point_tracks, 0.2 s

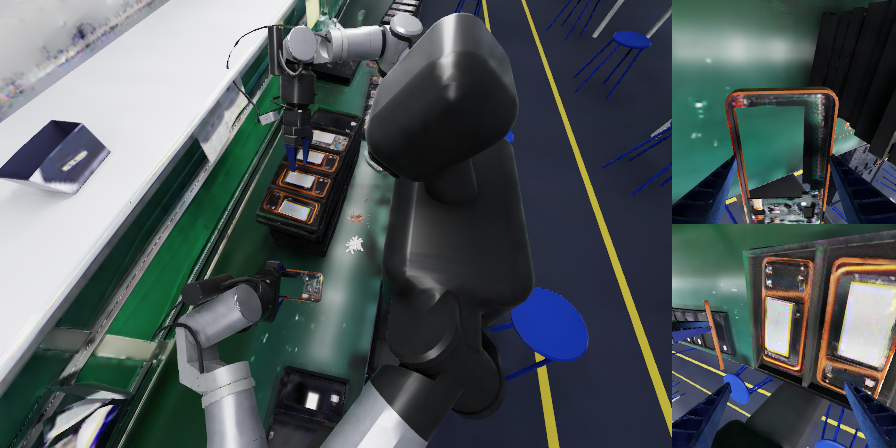R -107 -170 743, -13 89 45, 22 -41 88, 94. L -146 163 694, 12 2 99, 9 -100 1, 78. Camera 884, 0 -52 -86
0: (301.7, 120.7, 0.689)
1: (291.4, 169.4, 0.693)
2: (305.3, 161.1, 0.793)
10: (264.3, 295.7, 0.575)
11: (283.5, 266.1, 0.695)
12: (280.1, 302.5, 0.694)

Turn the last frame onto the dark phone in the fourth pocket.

0: (300.6, 123.1, 0.685)
1: (288.7, 170.9, 0.675)
2: (303.0, 165.7, 0.781)
10: (258.4, 296.6, 0.563)
11: (278.3, 270.2, 0.680)
12: (276.8, 291.2, 0.684)
